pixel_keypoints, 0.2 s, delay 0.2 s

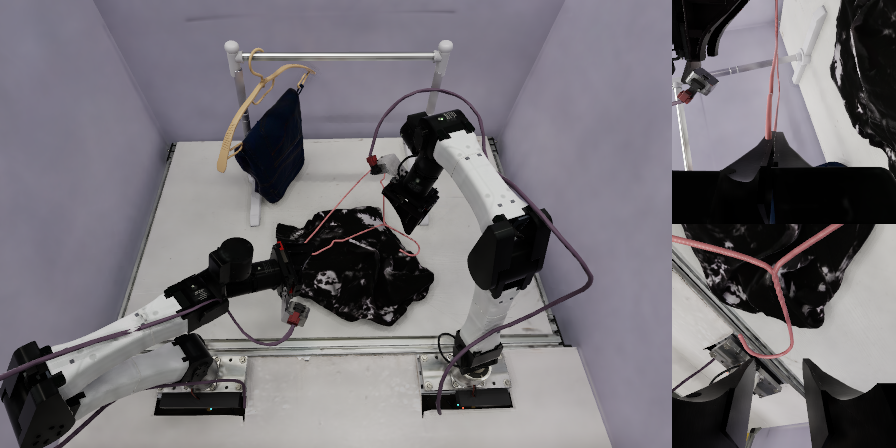R 176 0 834, -27 60 75, 60 -51 62, 40. L -55 55 778, 88 -15 45, -27 63 73, 4. Camera 933, -1 -54 -84

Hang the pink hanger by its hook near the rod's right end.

R650457440594492445611482454 L421552494477541485478534491
